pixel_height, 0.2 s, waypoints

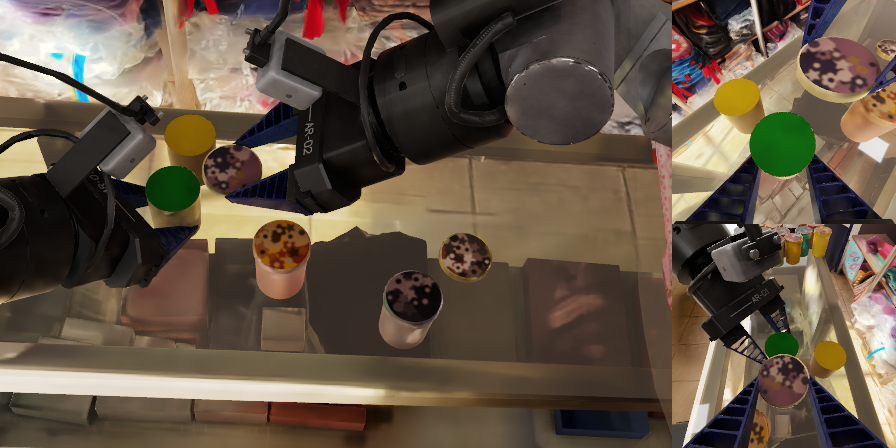R -31 624 405, -81 59 3, 4 0 100, 48. L -89 698 403, 59 60 54, 68 1 -74, 42. Camera 738, 7 87 49, 100 -8 0

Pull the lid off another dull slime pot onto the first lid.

R246170114499500500457 L175212041500500500458
